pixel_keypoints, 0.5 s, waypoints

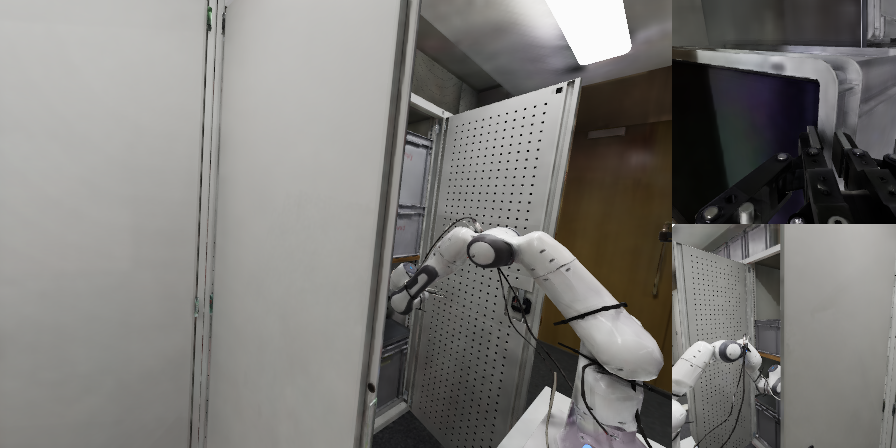R 192 414 1255, -36 67 65, 30 74 -60, 14. Camera 832, 9 -99 -9

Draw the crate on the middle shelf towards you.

R554607462541621461543626468
